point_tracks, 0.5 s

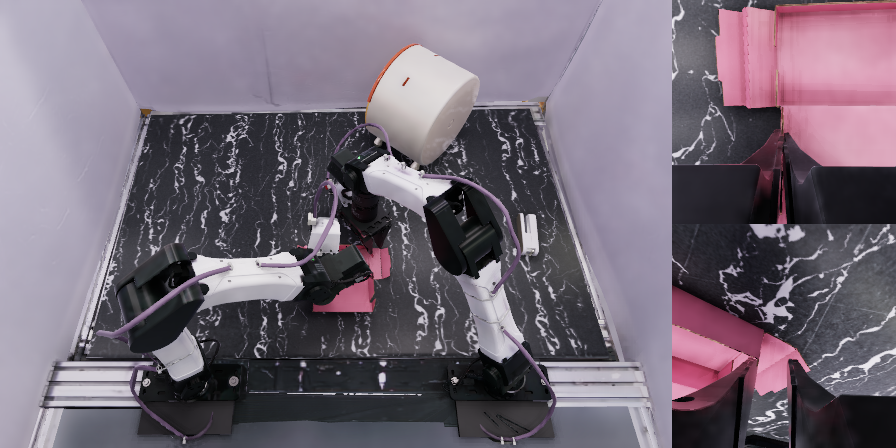R 84 44 1062, 0 54 84, 79 -52 33, 24. L -41 115 990, -6 -19 98, 100 6 7, 1. Camera 966, -1 -51 -86
0: (375.6, 214.3, 0.961)
1: (364.7, 247.9, 1.055)
2: (379.0, 238.0, 1.069)
10: (318.5, 295.8, 0.872)
11: (322.1, 277.2, 0.991)
12: (312.2, 276.8, 0.989)

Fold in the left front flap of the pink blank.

0: (374.5, 214.3, 0.961)
1: (363.0, 247.9, 1.055)
2: (377.8, 238.0, 1.070)
10: (318.4, 295.6, 0.873)
11: (321.4, 276.7, 0.991)
12: (312.2, 276.2, 0.989)
